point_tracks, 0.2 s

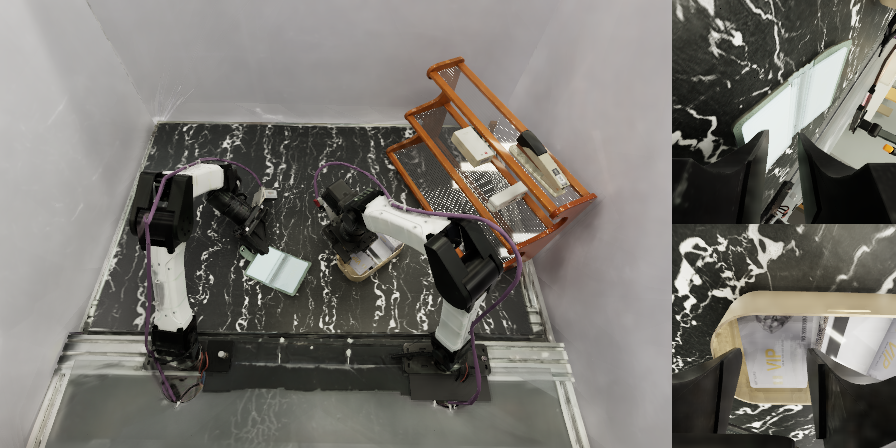R 47 76 981, -13 33 93, 78 -55 31, 53. L -194 65 1010, 70 61 37, 58 -20 -79, 22. Camera 931, 1 -51 -86
0: (362.7, 239.2, 0.869)
1: (342.9, 260.8, 0.970)
2: (364.2, 244.9, 0.993)
10: (228.4, 221.1, 0.966)
11: (267.8, 247.0, 0.994)
12: (261.1, 249.2, 1.027)

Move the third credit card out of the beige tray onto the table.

0: (361.4, 238.1, 0.842)
1: (342.2, 259.6, 0.944)
2: (364.0, 245.1, 0.964)
10: (228.5, 220.4, 0.966)
11: (267.4, 246.8, 0.996)
12: (260.5, 248.7, 1.029)
